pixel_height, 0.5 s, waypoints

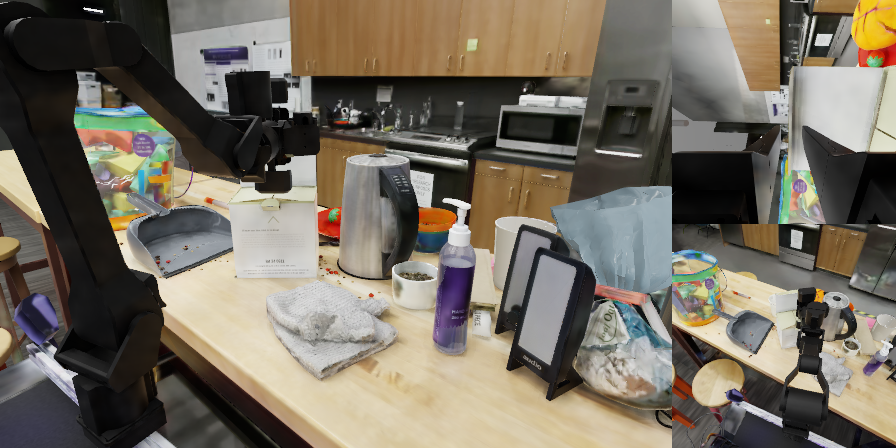R -105 90 775, 8 0 100, 0 100 0, 20. Camera 362, 0 33 95, 100 1 0

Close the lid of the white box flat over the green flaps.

R282124284479499471480
